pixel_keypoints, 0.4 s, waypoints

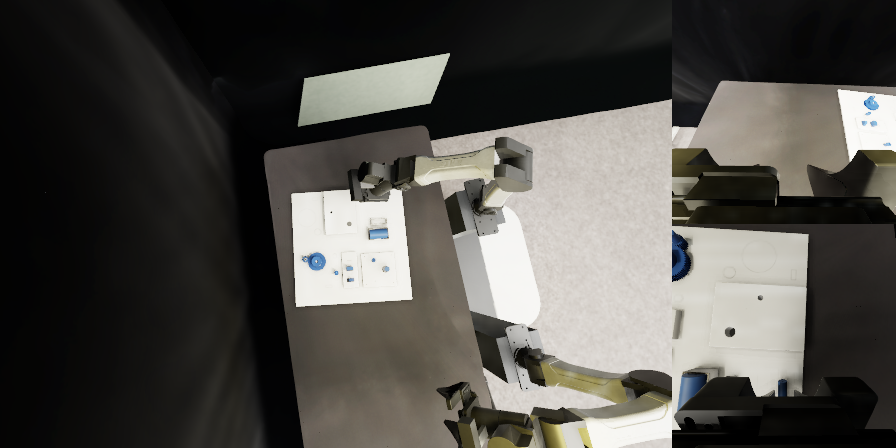R 131 -98 1054, -39 19 90, -12 -98 15, 29. L 270 450 769, -72 23 65, -19 -97 14, 73. Camera 1058, -1 -16 -99

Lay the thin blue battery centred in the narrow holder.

R559442503541470503538446504 L659782500604742500613800500
